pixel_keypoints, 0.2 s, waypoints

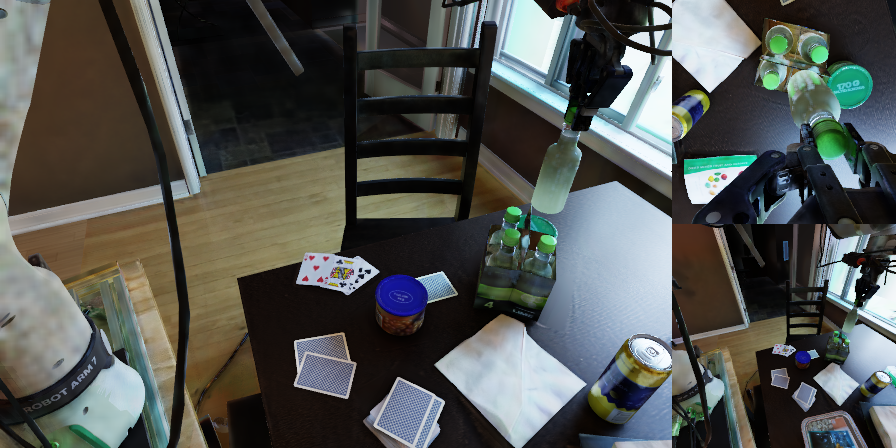R 333 -147 582, 4 77 63, 11 -63 77, 26. Camera 623, -3 -76 -65

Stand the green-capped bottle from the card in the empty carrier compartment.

R783210515751353528744338505
